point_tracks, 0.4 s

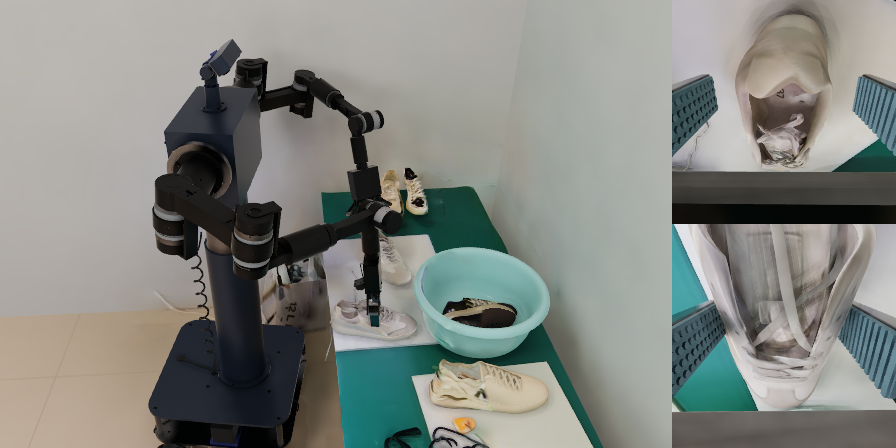R 112 254 1778, 9 83 55, 11 -56 82, 72. L 119 18 2083, 17 95 25, 89 -26 38, 84. Camera 1277, 0 -83 -56
0: (373.4, 281.2, 1.712)
1: (375.0, 325.9, 1.740)
2: (376.8, 303.7, 1.815)
10: (366.5, 194.2, 2.053)
11: (385.9, 225.3, 2.103)
12: (358.3, 233.6, 2.063)

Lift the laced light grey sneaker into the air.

0: (373.5, 281.7, 1.712)
1: (375.6, 321.3, 1.757)
2: (376.5, 308.9, 1.799)
10: (368.5, 206.5, 2.063)
11: (387.6, 237.2, 2.113)
12: (360.2, 245.6, 2.073)
